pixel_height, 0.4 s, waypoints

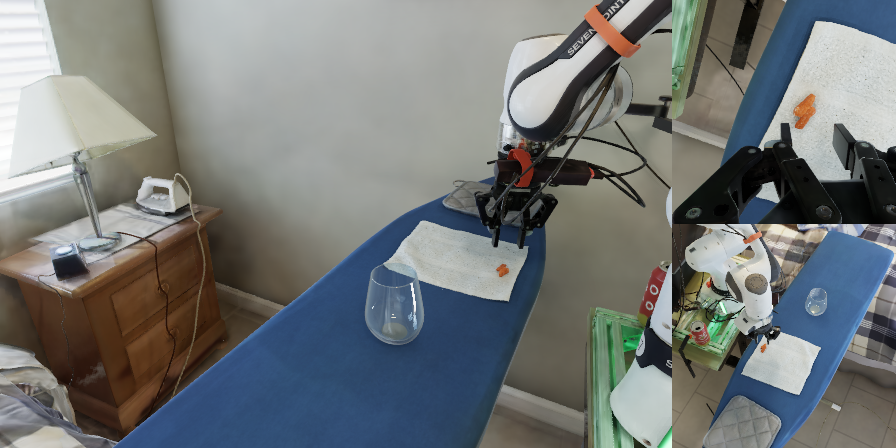R 311 375 718, 0 100 0, -99 0 13, 40. Camera 429, -1 43 91, 100 1 0

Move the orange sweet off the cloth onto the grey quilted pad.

R506253029500559500501
